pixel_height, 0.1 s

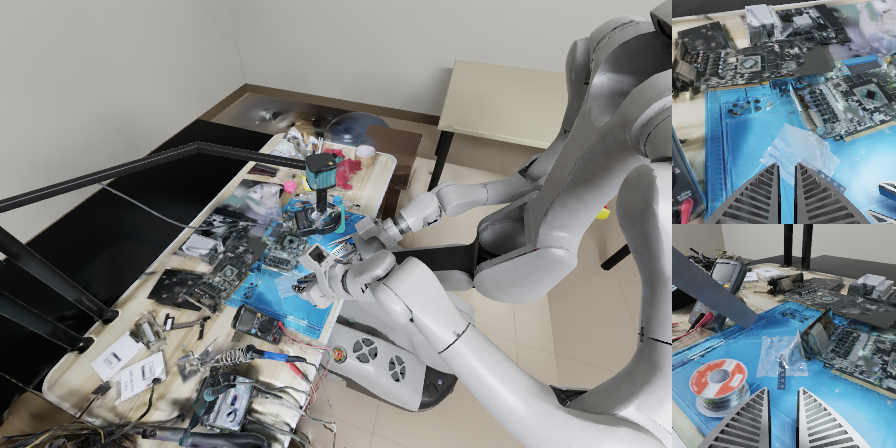R -30 720 464, -83 47 -29, -33 0 95, 24. L -98 677 389, -54 74 39, 58 0 82, 13. Camera 748, 0 74 67, 100 0 0

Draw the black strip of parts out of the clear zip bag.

R325270029499500501501 L299285071500500500492
